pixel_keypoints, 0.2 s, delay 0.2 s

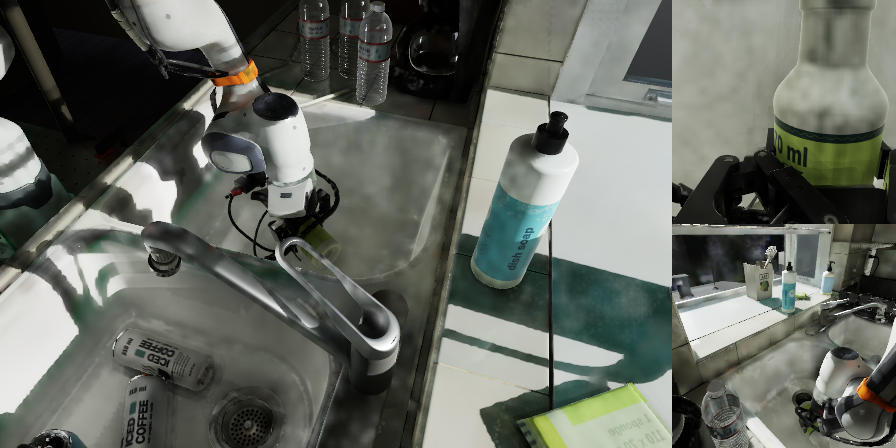R -63 32 969, 8 63 77, 75 -55 37, 67. Camera 515, 1 -70 -71

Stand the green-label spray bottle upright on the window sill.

R473420359471490393492474371
